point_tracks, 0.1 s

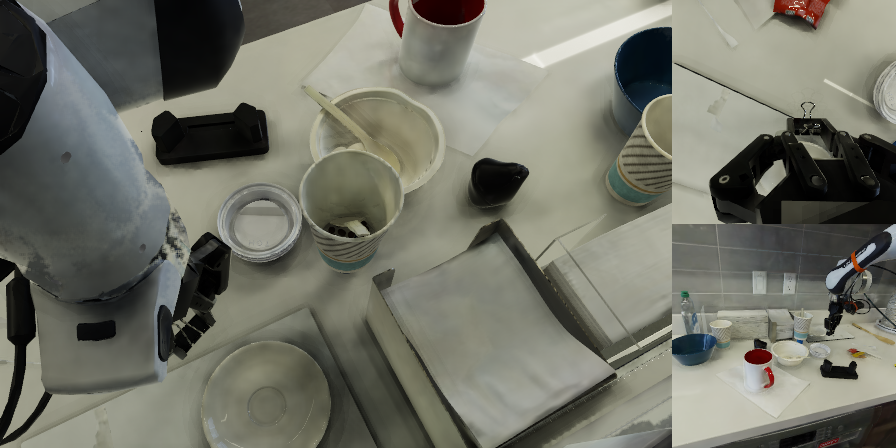R -138 100 494, 0 46 89, 60 -71 37, 32. Camera 543, 1 -46 -89
0: (148.5, 285.1, 0.388)
1: (168.5, 353.0, 0.484)
2: (207.8, 309.3, 0.504)

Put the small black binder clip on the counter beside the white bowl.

0: (153.9, 219.3, 0.397)
1: (185.3, 285.4, 0.500)
2: (200.0, 269.8, 0.507)
